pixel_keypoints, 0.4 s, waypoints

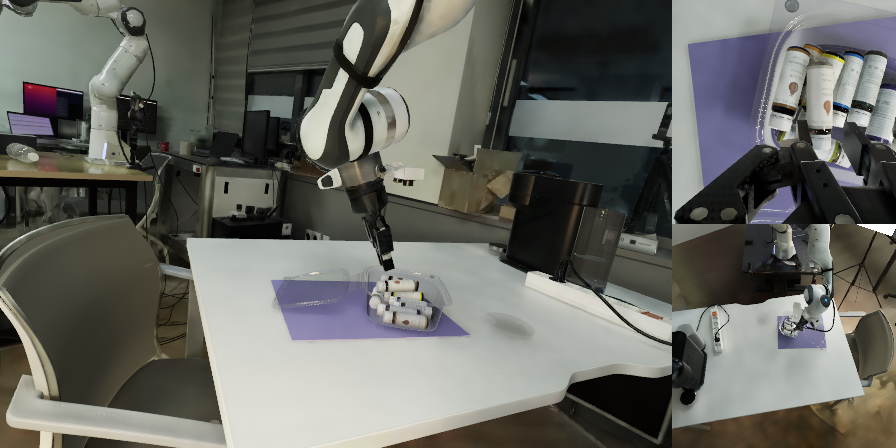R 100 75 761, 29 93 24, 13 21 -97, 31. Camera 302, 13 -97 -20

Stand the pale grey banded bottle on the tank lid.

R543485503555562500562573508
